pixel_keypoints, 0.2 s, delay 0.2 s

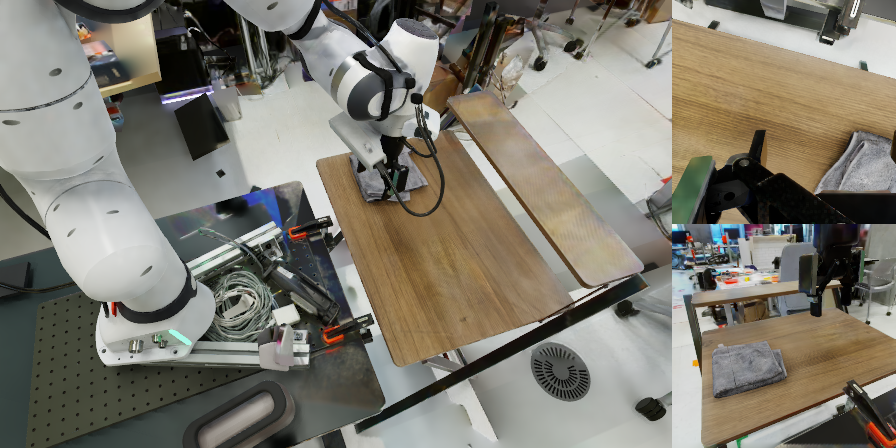R 81 -85 850, -12 62 78, -53 -70 47, 88. Camera 833, 0 -57 -82

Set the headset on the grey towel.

R540400416541495419512442424
